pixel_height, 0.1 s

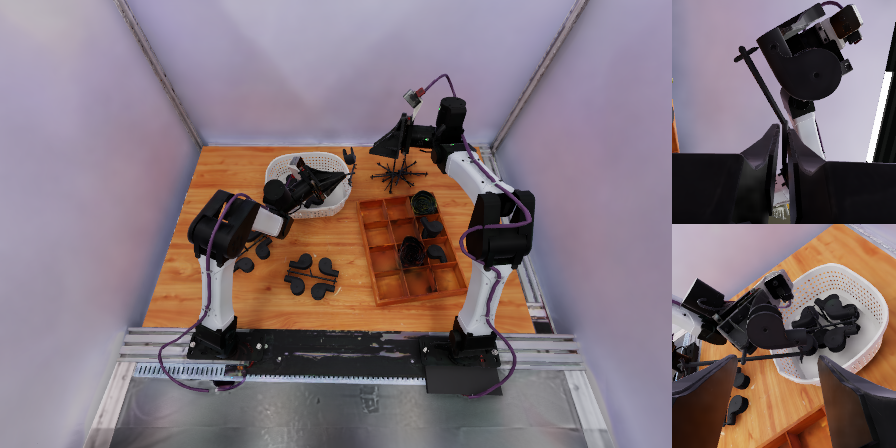R 100 586 594, -97 7 24, 24 50 83, 66. L -1 641 539, 81 -23 54, -30 -95 5, 4. Camera 853, -2 86 51, 100 2 0

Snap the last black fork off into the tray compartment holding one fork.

R368137292503496509501 L340175212500500500496
